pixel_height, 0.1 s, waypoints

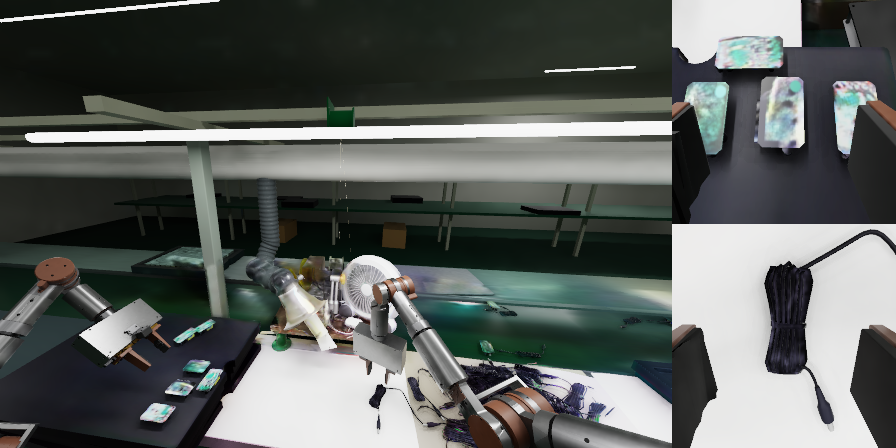R 129 605 553, 5 100 8, 85 0 -53, 49. L -466 477 485, 71 70 -7, -11 0 -99, 49. Base. Camera 693, 0 25 97, 100 0 0

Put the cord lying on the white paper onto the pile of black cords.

R377380066500499499501 L155356216500500501501 B500500500
